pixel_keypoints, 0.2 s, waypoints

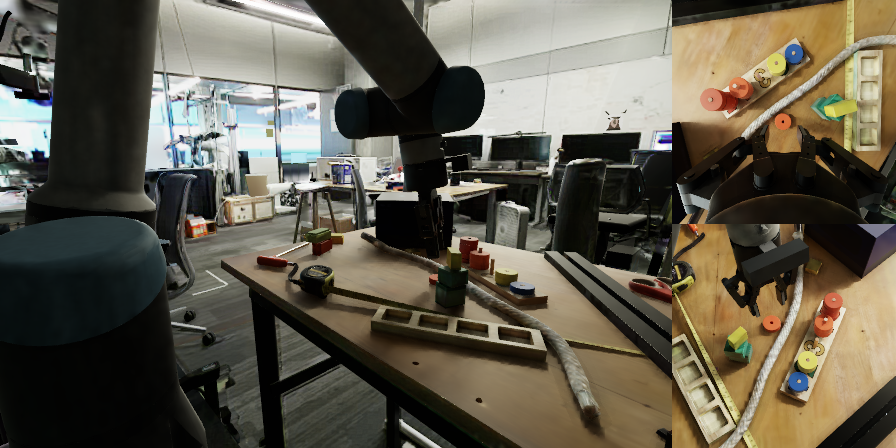R 184 40 639, 17 97 14, -42 20 -89, 45. Camera 250, -2 -98 -21

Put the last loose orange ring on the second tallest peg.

R589451498598537506598553500
